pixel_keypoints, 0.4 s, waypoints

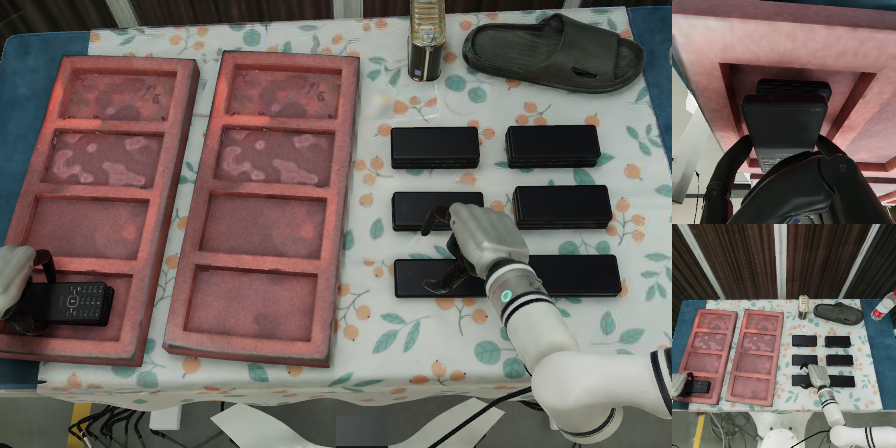R 121 46 893, -80 25 55, 1 -90 43, 65, tips -37 86 125, -51 139 138, -41 82 79, -53 83 61, -69 81 50. L -380 102 906, 54 37 76, 0 -90 43, 54, tips 35 86 122, 58 130 138, 53 77 89, 60 78 64, 75 77 52. Camera 890, -4 -43 -90

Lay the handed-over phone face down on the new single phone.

R697504505602575466598472473t500500500i500500500 L149534474251543452244605459t500500500
